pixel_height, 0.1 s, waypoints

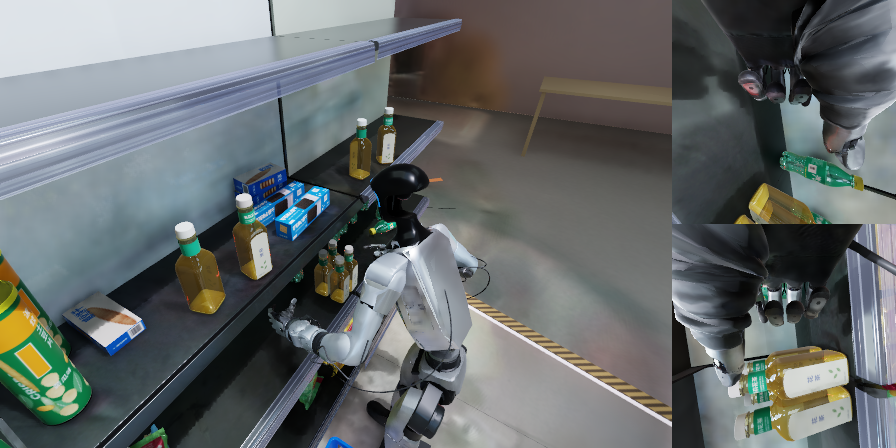R 127 813 969, -93 -19 -31, 35 -35 -87, 65, tips -13 -53 142, -12 -146 139, 8 -81 91, 20 -85 88, 33 -89 77. L -158 809 713, 40 14 90, -82 49 29, 65, tips -45 74 111, -37 164 107, -15 99 72, 1 101 74, 16 98 65. Camera 953, 0 57 82, 100 0 0

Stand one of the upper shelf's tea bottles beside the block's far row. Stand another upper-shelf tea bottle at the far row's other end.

R376247166523517510500 L285309173
